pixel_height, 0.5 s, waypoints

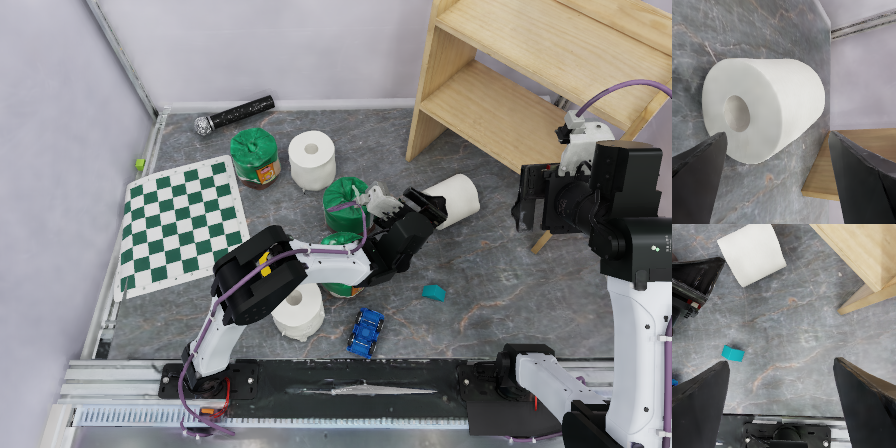R 311 618 374, -5 66 75, 100 0 6, 77. L 173 838 506, 31 28 91, 54 -84 8, 74. Camera 951, -3 87 49, 100 3 0

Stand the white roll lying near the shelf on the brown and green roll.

R542206333500500500501 L438201099500493500509
